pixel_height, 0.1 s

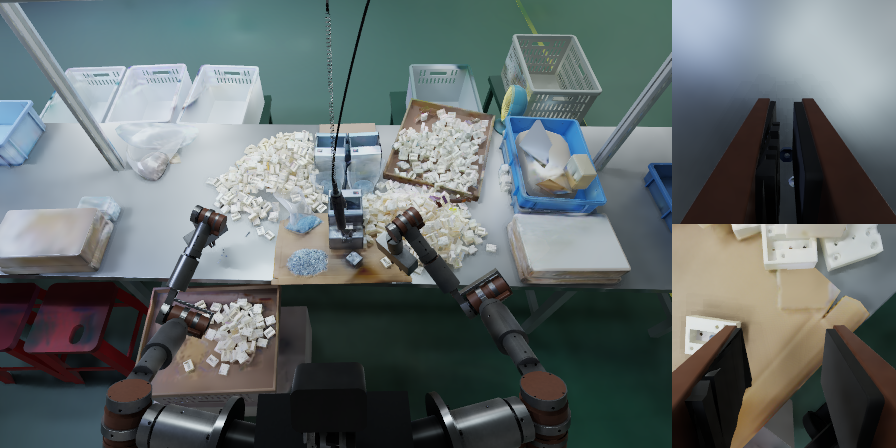R 191 1237 670, 17 97 17, 67 1 -74, 31. L -498 1270 783, -16 96 22, 74 -3 67, 6. Camera 1311, -2 83 56, 100 2 0

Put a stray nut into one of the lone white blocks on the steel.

R411271075504486497499 L223241046509512505496
